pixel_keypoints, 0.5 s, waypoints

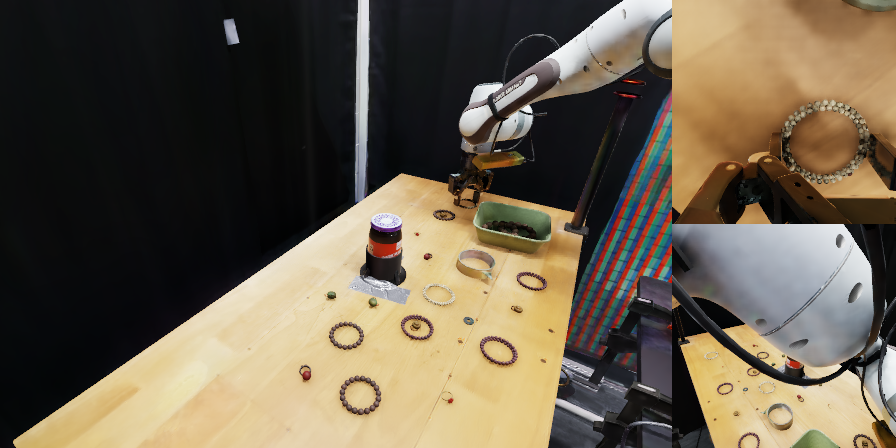R 407 -68 1075, 0 87 49, -96 14 -25, 66. Camera 484, -1 -87 -50

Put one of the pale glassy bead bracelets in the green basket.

R637412497636466493623468502
